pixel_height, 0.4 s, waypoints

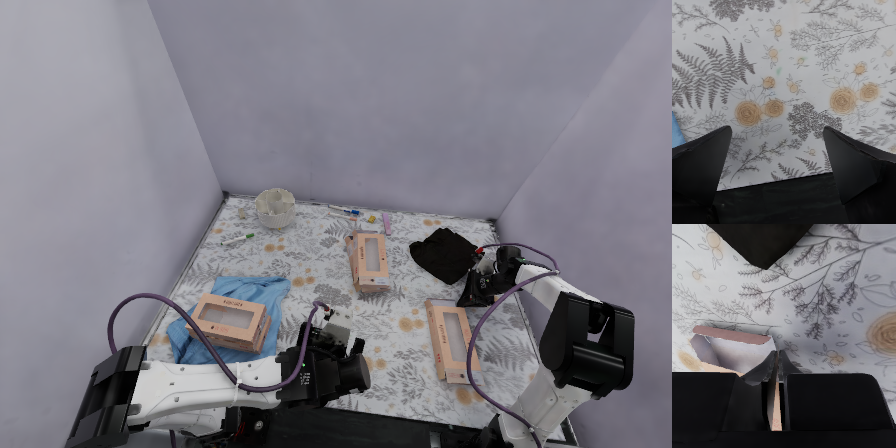R 420 780 371, -31 90 29, 92 36 -14, 2. L 8 696 196, 18 70 69, 96 1 -27, 88. Camera 805, 2 75 66, 100 -3 0

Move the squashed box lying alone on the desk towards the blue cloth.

R463295078498500451498 L330352109500500500501
